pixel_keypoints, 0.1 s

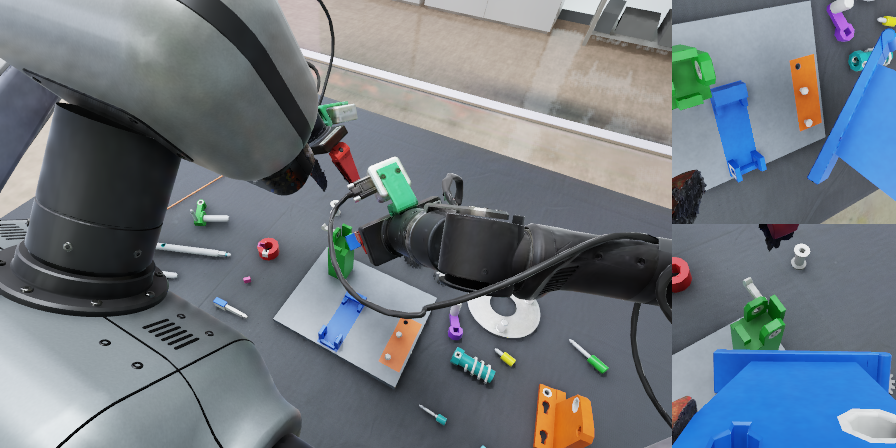R 71 4 558, -23 -11 97, 91 -38 17, 71. L 1 -63 614, 49 73 47, 64 7 -77, 76. Camera 696, 0 -66 -76

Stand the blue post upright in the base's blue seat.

R580529548524537537553516534 L445371504506468507482449513
